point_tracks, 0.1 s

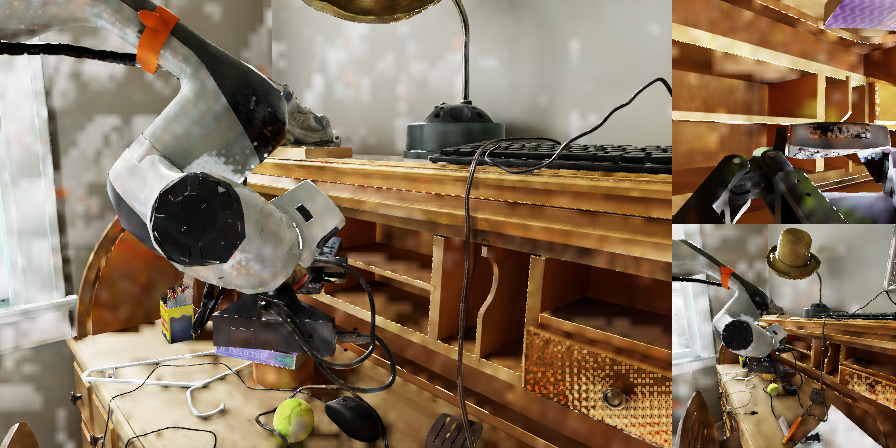R -38 74 659, 20 24 95, -98 -3 21, 52. Camera 453, 1 -98 -18
0: (283.9, 261.7, 0.545)
1: (333.7, 276.3, 0.652)
2: (285.8, 273.5, 0.667)

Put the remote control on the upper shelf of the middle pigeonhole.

0: (317.7, 248.7, 0.583)
1: (348.8, 264.0, 0.692)
2: (328.2, 262.4, 0.700)
